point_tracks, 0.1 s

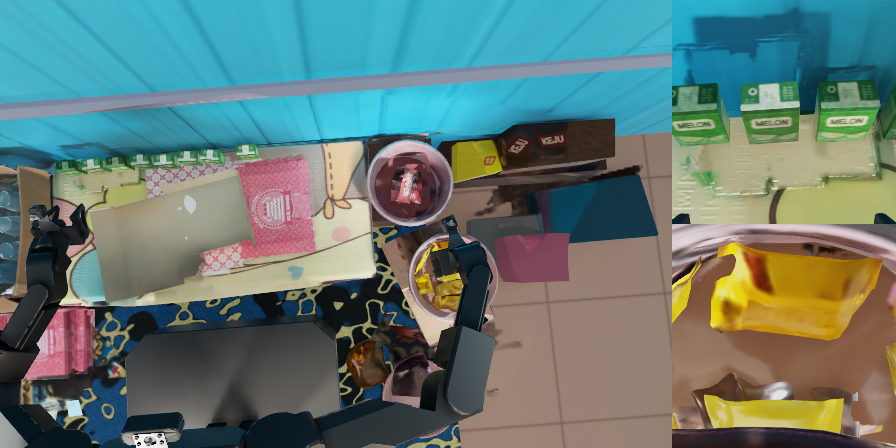R 312 95 1290, 1 9 100, 97 -24 1, 86. L -660 -36 1188, -6 -76 64, 100 -7 1, 59. Camera 1377, -1 -9 -100
0: (463.5, 258.5, 1.170)
1: (432.9, 264.4, 1.289)
2: (471.3, 254.7, 1.291)
10: (53.7, 248.0, 1.111)
11: (85.1, 208.2, 1.188)
12: (53.1, 210.4, 1.187)

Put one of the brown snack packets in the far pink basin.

0: (463.7, 258.1, 1.168)
1: (433.1, 263.7, 1.287)
2: (470.7, 253.9, 1.289)
10: (53.7, 248.0, 1.111)
11: (85.4, 208.2, 1.188)
12: (52.9, 210.4, 1.187)
